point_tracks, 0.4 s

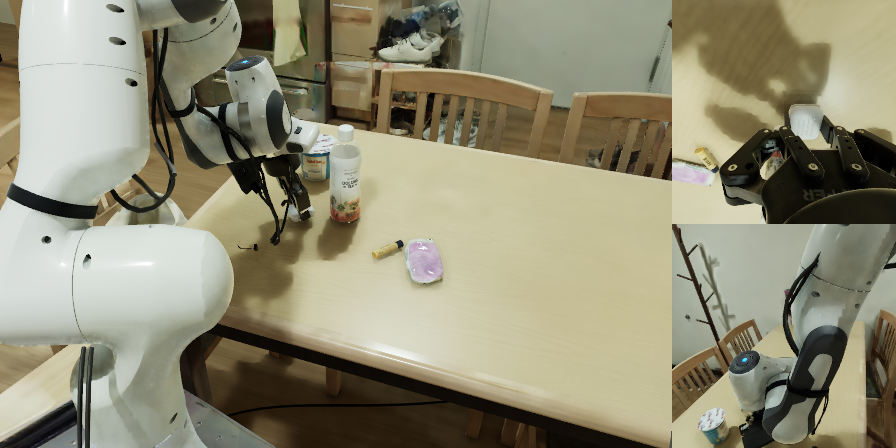R -76 -32 1246, 23 71 66, -44 -53 72, 44. Camera 732, 0 -81 -58
0: (283.0, 164.0, 1.167)
1: (305.7, 216.7, 1.223)
2: (293.7, 201.0, 1.269)

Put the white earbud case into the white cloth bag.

0: (229.5, 137.9, 1.158)
1: (249.9, 187.2, 1.231)
2: (245.4, 181.7, 1.248)
